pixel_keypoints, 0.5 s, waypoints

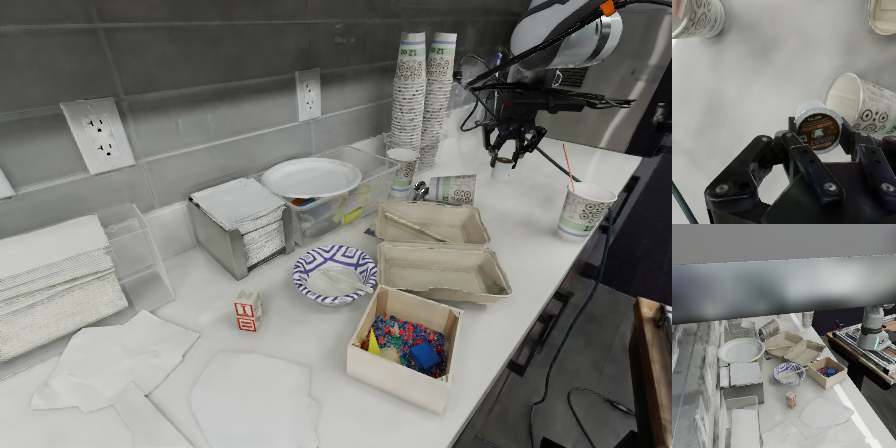R 411 -150 803, -2 84 54, -99 -8 9, 45. Camera 432, 0 -84 -54

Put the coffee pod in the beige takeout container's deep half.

R638375348631458363619456360
